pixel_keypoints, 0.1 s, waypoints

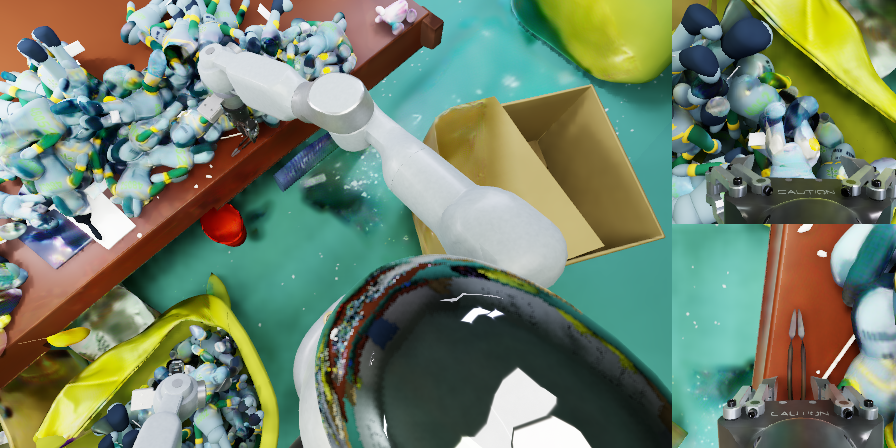R -260 -260 1071, -3 27 96, -78 -61 15, 38. L -465 469 1035, -40 30 87, -9 -95 29, 94. Camera 1233, 0 -29 -96

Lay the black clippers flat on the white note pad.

R406338504420377504409364503 L341747500342707501340775499
